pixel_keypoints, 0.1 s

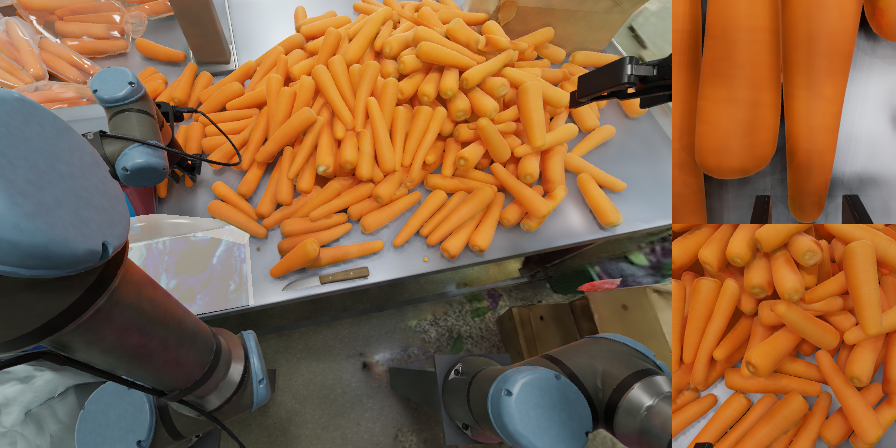R 355 -161 419, 1 -9 100, 100 1 -1, 87. L -385 -118 816, -6 34 94, 99 -6 9, 38. Camera 747, 1 -40 -92

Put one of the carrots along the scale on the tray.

L332397516362433513342435514
